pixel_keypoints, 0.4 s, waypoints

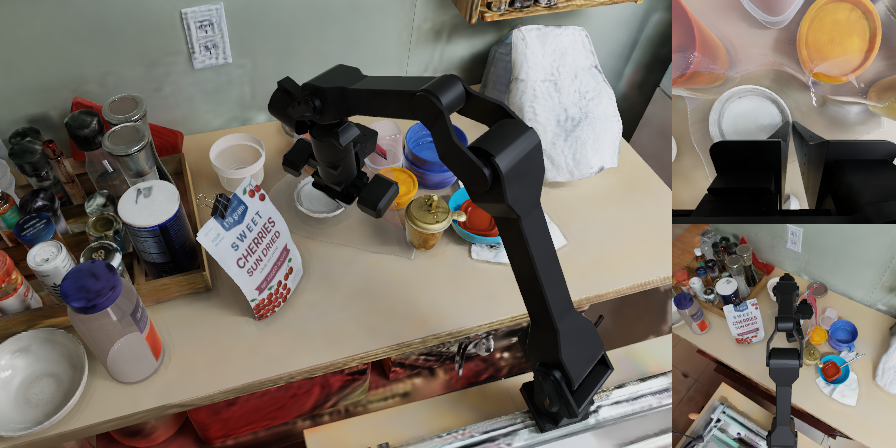R 13 -37 906, 12 51 85, 81 44 -38, 2. Camera 712, 0 -64 -77

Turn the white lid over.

R507480424512541429520550429
